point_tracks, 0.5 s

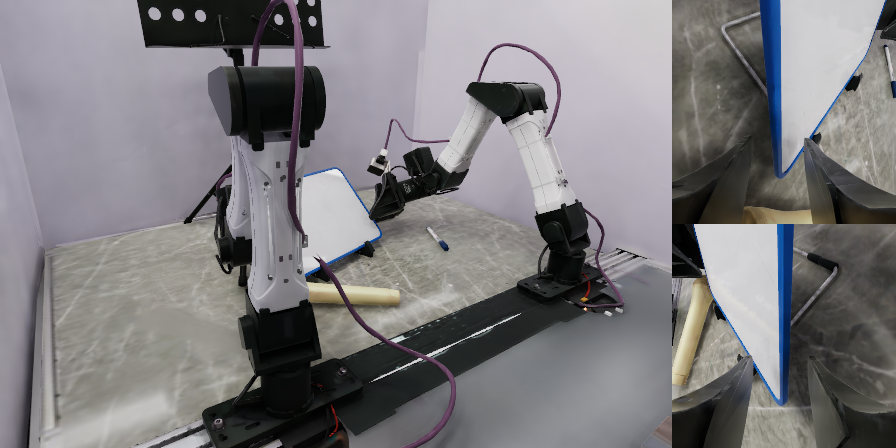R 85 -21 1055, -93 28 -25, -17 27 95, 44. L -101 61 841, 18 -1 98, 82 -55 -15, 43. Camera 431, 1 -93 -37
0: (412.8, 202.9, 1.085)
1: (373.3, 211.8, 1.025)
2: (367.0, 219.2, 1.085)
10: (264.1, 260.5, 0.723)
11: (297.7, 246.0, 0.837)
12: (272.1, 263.3, 0.846)

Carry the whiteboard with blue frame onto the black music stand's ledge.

0: (413.2, 203.4, 1.085)
1: (371.7, 215.3, 1.045)
2: (369.7, 217.7, 1.064)
10: (264.1, 260.7, 0.723)
11: (288.9, 252.1, 0.840)
12: (280.8, 257.6, 0.843)
